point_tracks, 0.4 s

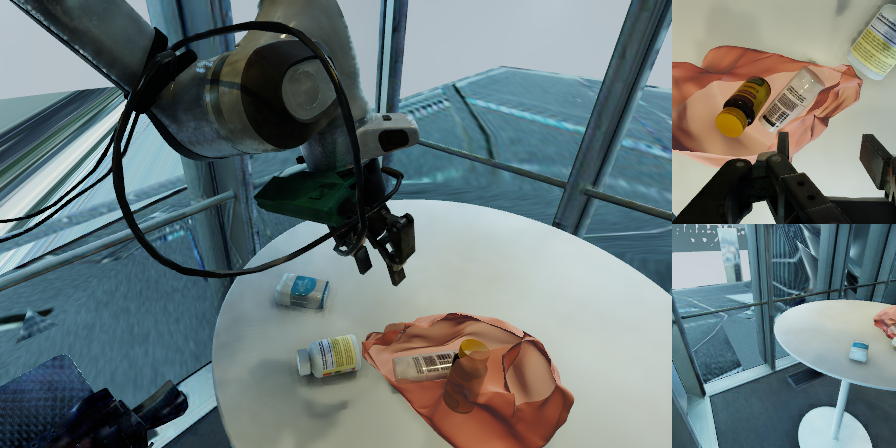R 61 64 540, 30 84 45, -67 -15 73, 56. Camera 544, 0 -85 -53
0: (356.4, 194.2, 0.486)
1: (402.8, 277.9, 0.513)
2: (361.0, 264.6, 0.568)

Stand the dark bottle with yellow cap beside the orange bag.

0: (405.2, 216.8, 0.484)
1: (450.0, 301.8, 0.505)
2: (403.8, 286.9, 0.562)
